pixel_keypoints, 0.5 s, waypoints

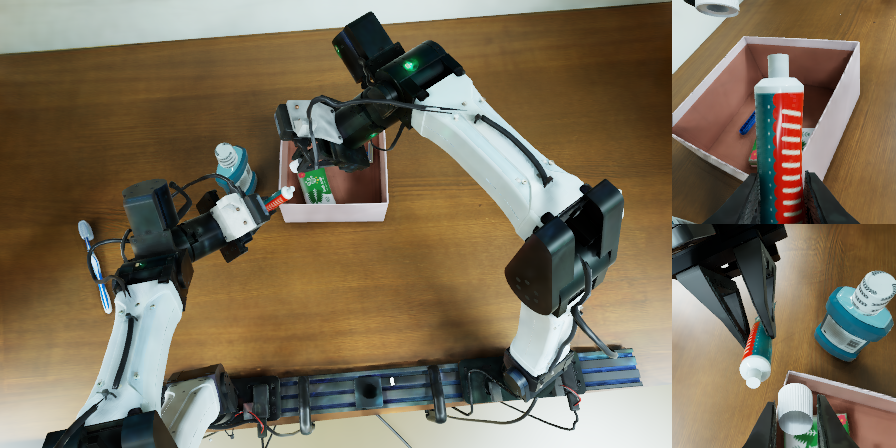R -48 -91 708, -70 39 60, -27 -92 29, 18. L -109 -27 759, 72 -39 57, 49 87 -1, 20. Camera 865, -1 -33 -94

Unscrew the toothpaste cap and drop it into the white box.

R520322591499379639498353630 L365520501433486507423459507
